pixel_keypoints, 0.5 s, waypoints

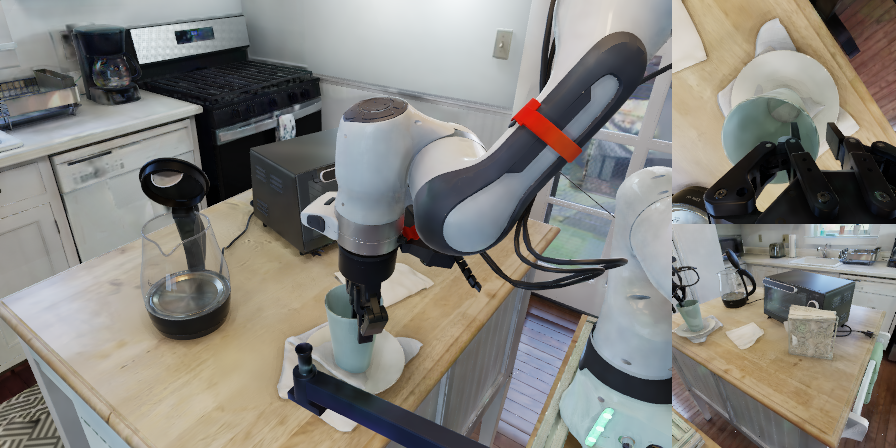R 39 153 735, -3 81 58, 22 57 -79, 34. Camera 611, 0 -88 -48

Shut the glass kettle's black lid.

R531556496520628498530671493
